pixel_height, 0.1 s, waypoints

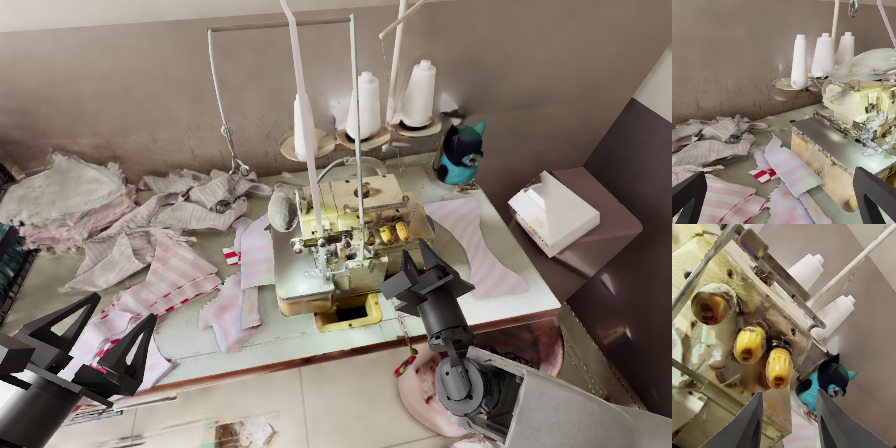R 128 442 322, -18 -2 98, 68 -72 11, 33. L -275 390 188, 33 0 94, 94 0 -33, 89. Base. Head -10 50. Camera 622, 0 76 65, 100 0 0

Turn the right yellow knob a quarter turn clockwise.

R412251173500500500501 L119313232499499500499 B500500500 E500499
